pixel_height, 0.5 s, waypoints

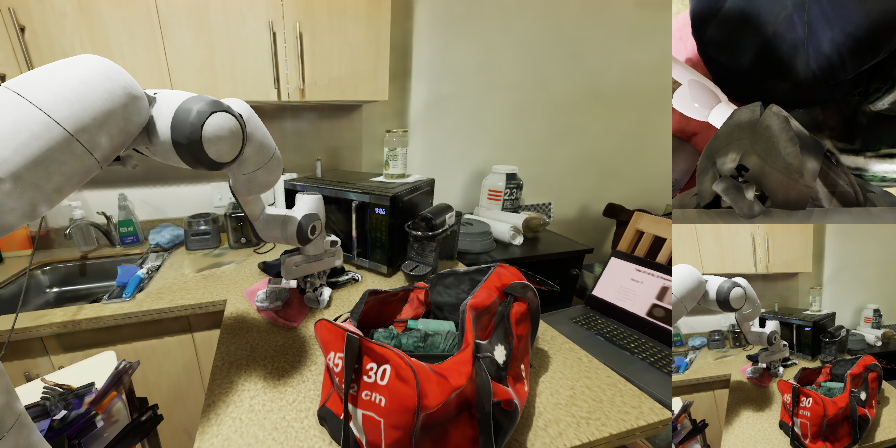R -82 473 818, 0 100 0, 86 0 51, 55. Camera 515, -1 33 94, 100 3 0

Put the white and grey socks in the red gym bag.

R315264108500500500497
